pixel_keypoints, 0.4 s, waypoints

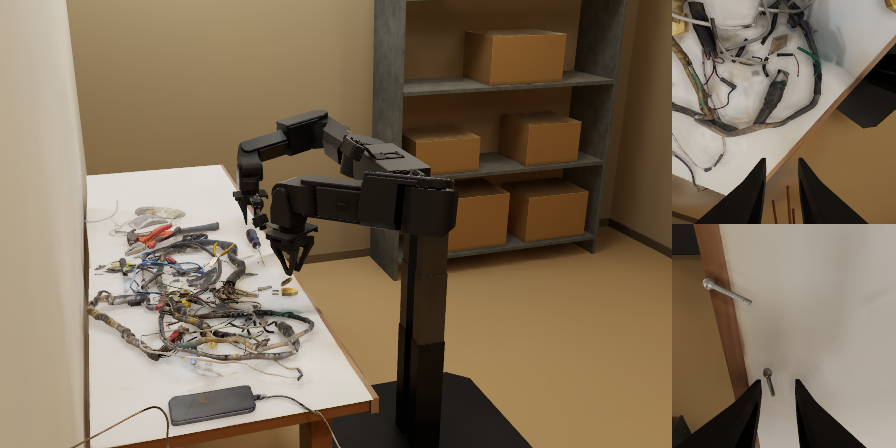R -268 -11 2322, -2 94 33, -96 8 -28, 26. L -93 95 1591, 0 94 35, 61 -28 74, 25. Base. Camera 798, 0 -94 -34

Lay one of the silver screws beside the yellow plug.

R415440500422494499409496501 L456488499465560501449572499 B500500499
